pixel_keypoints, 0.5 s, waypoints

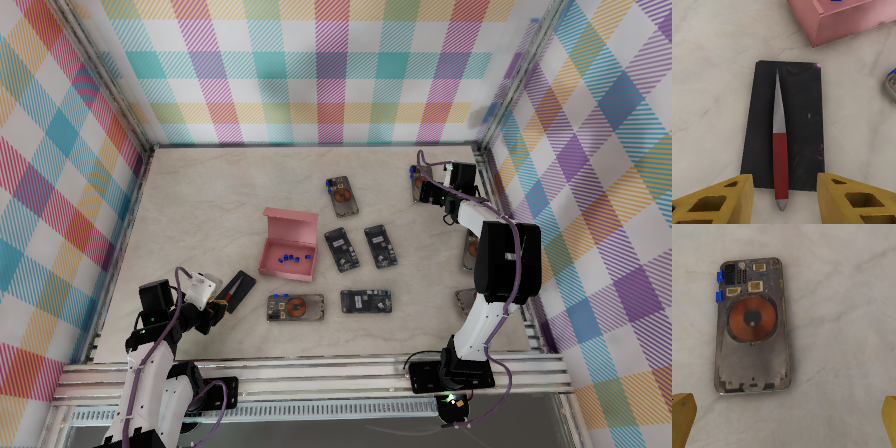R 317 -95 1086, 5 -24 97, 99 11 -3, 92. L -303 194 928, 33 -14 93, 87 42 -24, 31. Camera 965, 2 -52 -86

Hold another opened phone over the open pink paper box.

R606453533575444529615447531 L347642500390623499372606501
